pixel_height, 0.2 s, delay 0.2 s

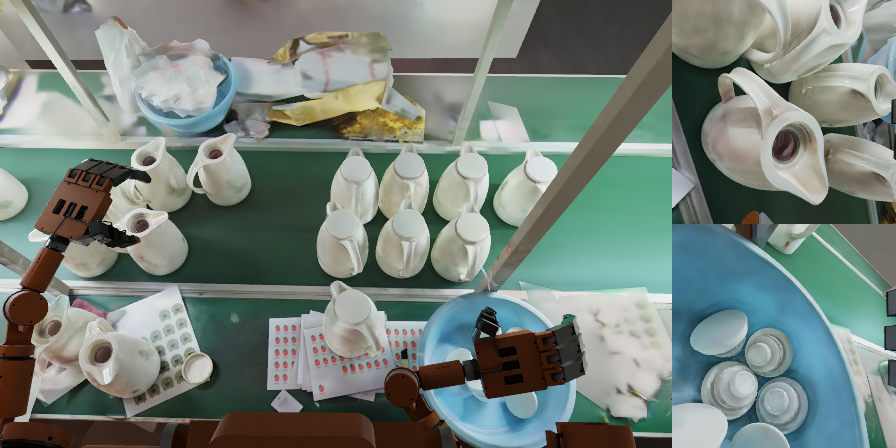R 393 1071 292, 1 83 55, -78 -34 52, 114, tips -129 -30 147, -227 -163 111, -204 -195 108, -176 -221 95. L -546 1023 547, 12 99 -5, -48 10 87, 121, tips -130 38 143, -216 178 107, -191 208 105, -162 233 93. Camera 1271, -1 88 47, 100 2 0

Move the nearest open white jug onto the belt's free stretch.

R511326201m500500500r500500500 L125227236498500507500t500500500i501500501m500500500r500500500
